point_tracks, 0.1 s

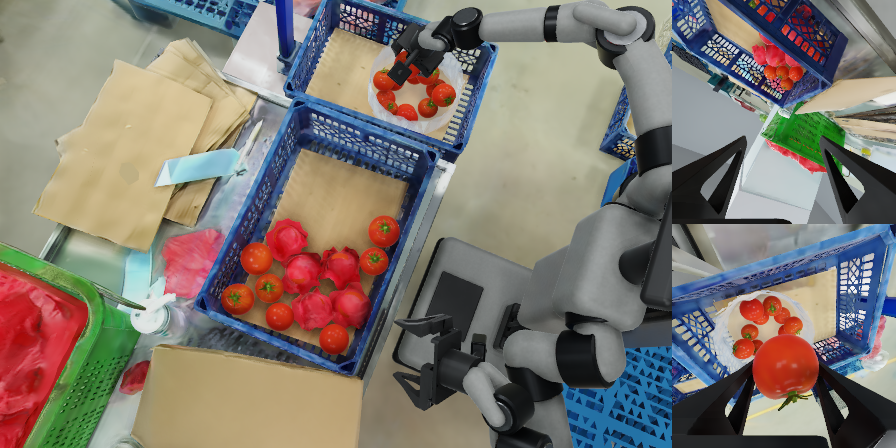R 178 -390 1301, -18 13 98, -77 -63 -6, 67. L 106 204 873, -71 -14 69, -1 98 19, 89. Camera 1448, 0 -25 -97
0: (426.9, 39.9, 1.184)
1: (423.4, 74.4, 1.303)
2: (395.9, 50.9, 1.298)
10: (466.4, 373.7, 0.791)
11: (400.3, 380.5, 0.884)
12: (402.3, 317.6, 0.863)

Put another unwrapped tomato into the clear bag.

0: (431.2, 43.1, 1.254)
1: (425.2, 78.5, 1.371)
2: (403.8, 53.3, 1.371)
